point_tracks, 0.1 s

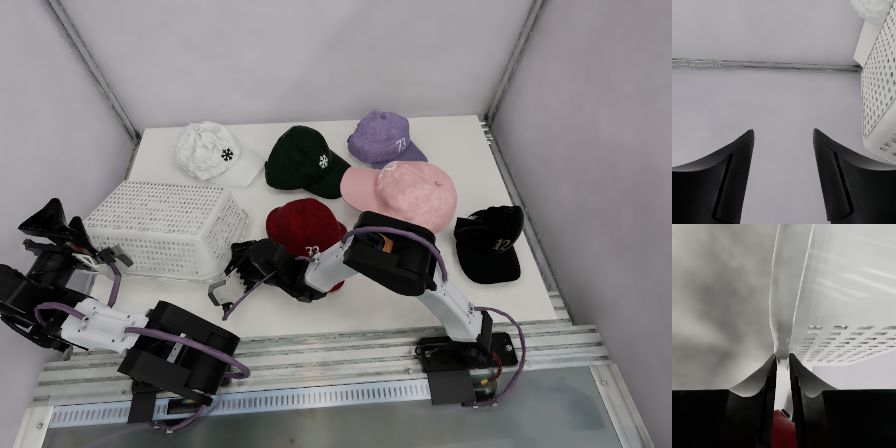R -244 65 896, -86 -12 50, -24 -77 -59, 12. L -494 -18 681, 15 -84 52, 4 53 85, 54. Camera 841, 0 -55 -84
0: (273.7, 259.0, 0.836)
1: (238.0, 255.3, 0.905)
2: (232.8, 245.8, 0.886)
10: (30.2, 273.7, 0.619)
11: (80.4, 224.8, 0.713)
12: (53.8, 202.6, 0.650)

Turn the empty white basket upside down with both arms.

0: (274.6, 265.0, 0.852)
1: (240.7, 261.2, 0.924)
2: (236.7, 255.9, 0.912)
10: (26.3, 270.4, 0.613)
11: (78.2, 221.8, 0.706)
12: (51.2, 198.8, 0.643)
